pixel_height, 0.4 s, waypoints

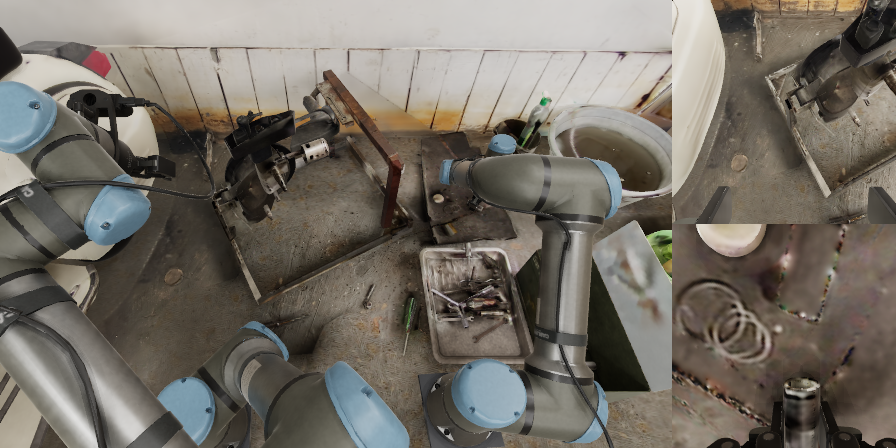R 505 1135 844, 0 100 0, 58 0 81, 24. L -364 533 470, -5 86 51, 100 3 4, 88. Camera 1162, -1 83 56, 100 1 0

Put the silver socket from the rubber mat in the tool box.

R484200105499495500477
